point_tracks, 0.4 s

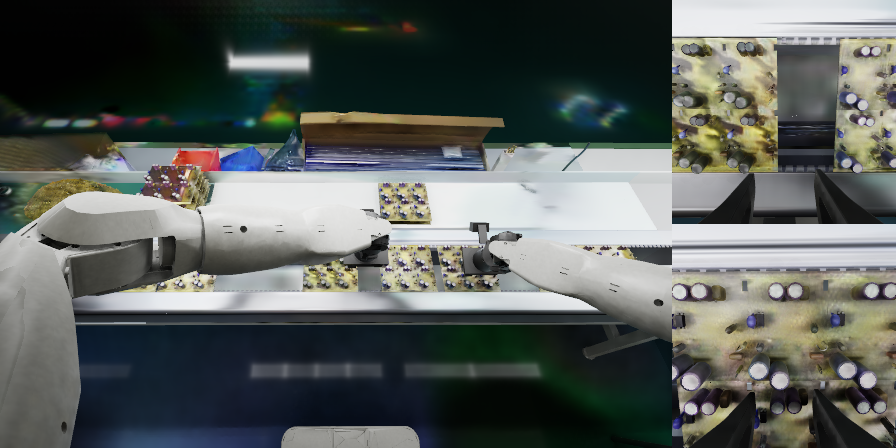R 372 118 920, 0 29 96, 100 1 0, 36. L 68 90 842, 0 34 94, 100 0 0, 36. Base. Head 0 58. Camera 861, 0 -54 -84
0: (489.5, 258.4, 0.805)
1: (460.2, 266.6, 0.920)
2: (480.3, 266.8, 0.920)
10: (367.0, 246.4, 0.729)
11: (373.9, 259.5, 0.842)
12: (351.7, 259.5, 0.842)
base: (0.000, 0.000, 0.000)
head: (0.000, 1.010)

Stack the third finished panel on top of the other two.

0: (488.6, 260.3, 0.810)
1: (459.3, 268.5, 0.924)
2: (480.0, 268.6, 0.924)
10: (366.9, 246.4, 0.729)
11: (374.0, 259.5, 0.842)
12: (351.5, 259.6, 0.842)
